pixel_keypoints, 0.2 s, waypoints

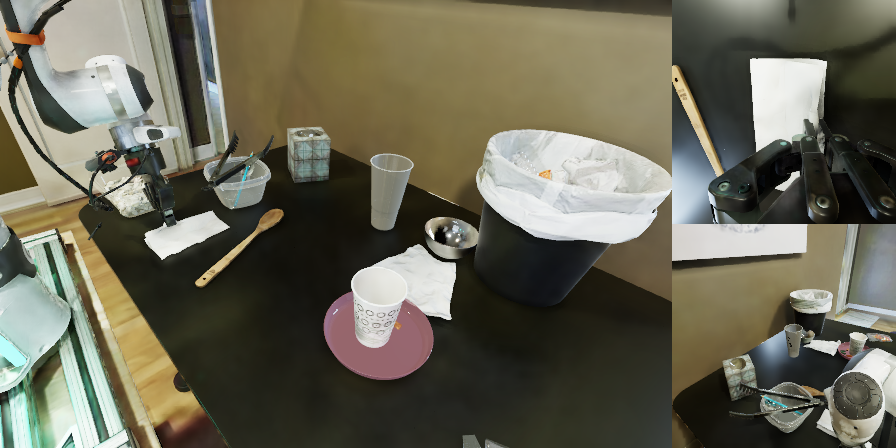R -384 -7 813, 23 93 28, -68 -5 74, 9. Camera 501, 5 -83 -56

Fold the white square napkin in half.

R317419489336496506333494498
